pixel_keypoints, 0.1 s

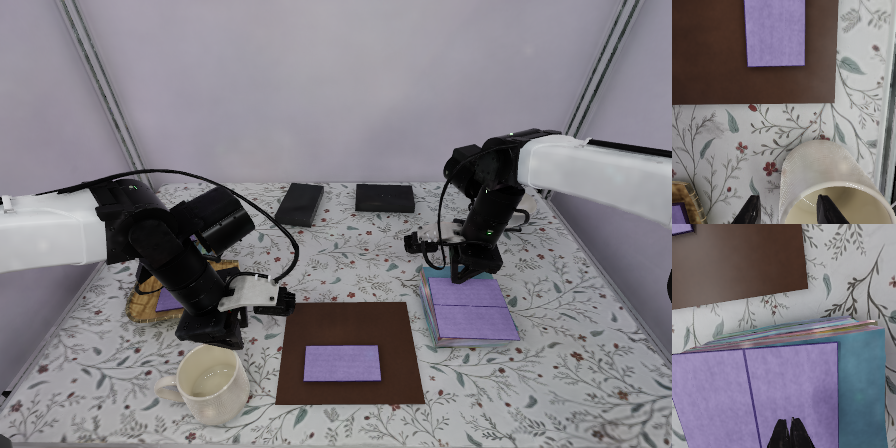R 216 94 617, -15 78 61, 14 -59 80, 0. L -146 164 519, 27 73 63, -1 66 -75, 30. Camera 578, -1 -77 -64

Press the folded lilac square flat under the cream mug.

R646470519622552529620540527 L332596492371687511381636510
